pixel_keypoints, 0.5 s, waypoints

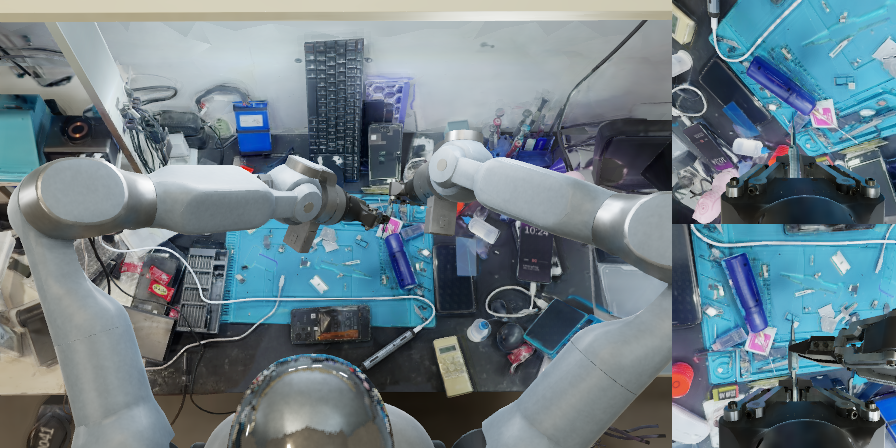R 112 -46 1206, -27 11 96, -96 -12 -26, 6. L 97 -13 1216, 58 11 81, -69 -46 56, 12. Camera 1269, 1 -38 -93

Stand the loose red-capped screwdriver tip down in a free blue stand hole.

R580451501561467500551464501 L515479500541483503557499497
